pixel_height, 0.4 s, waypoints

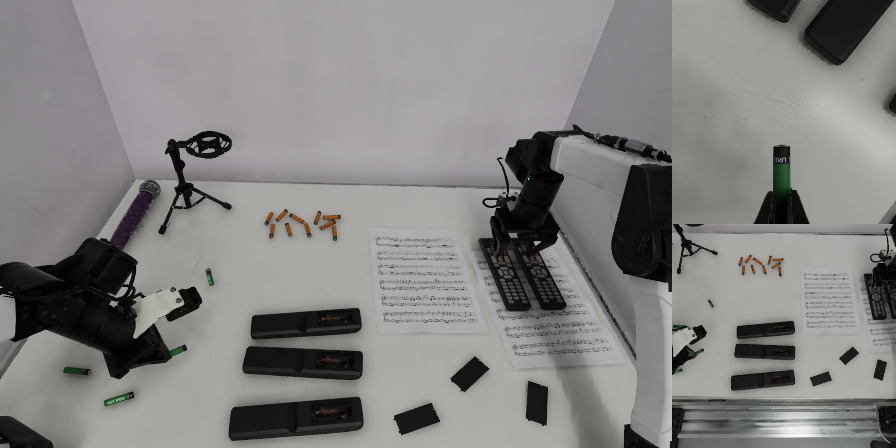R 370 591 608, 1 100 2, -100 1 -3, 62. L -266 592 367, 35 91 23, 58 -1 -82, 9. Camera 670, 1 65 76, 100 -2 0

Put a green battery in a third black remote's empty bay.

R516248094502499501501 L198351092501509501491
